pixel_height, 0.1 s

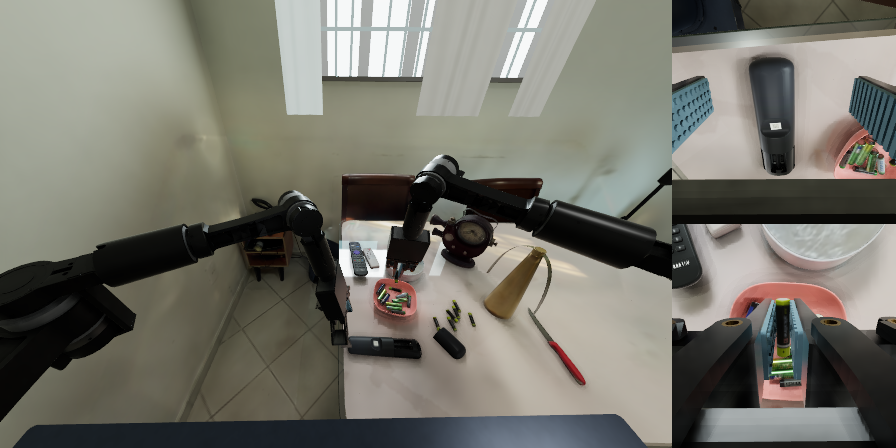R 198 518 487, 6 96 29, 98 0 -21, 9. L 35 550 320, 25 97 0, 8 -2 100, 84. Base. Camera 623, 0 56 83, 100 -1 0

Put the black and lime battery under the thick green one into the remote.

R397272105500500500498 L354331071498496499500 B500500500
